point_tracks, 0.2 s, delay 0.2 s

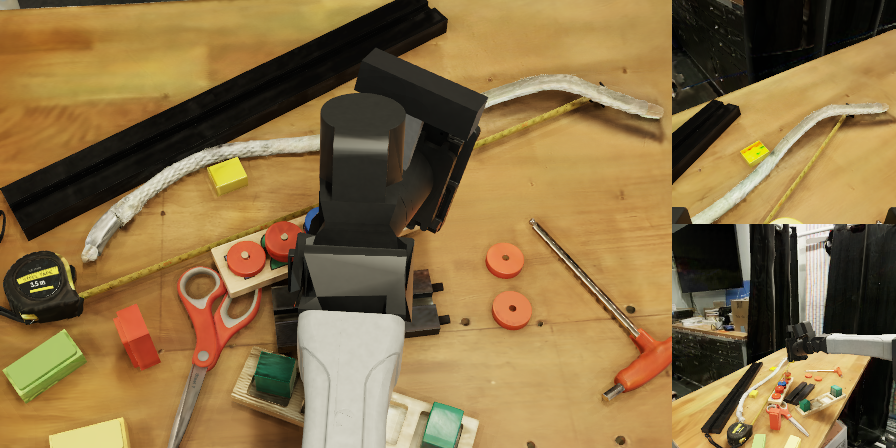R 79 -53 812, 43 -51 75, 88 43 -21, 32. Camera 777, 0 -53 -85
0: (370.8, 234.8, 0.723)
1: (398.0, 153.1, 0.818)
2: (450.5, 177.5, 0.807)

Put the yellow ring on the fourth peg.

0: (275.3, 240.0, 0.683)
1: (361.7, 163.6, 0.763)
2: (396.1, 197.2, 0.751)
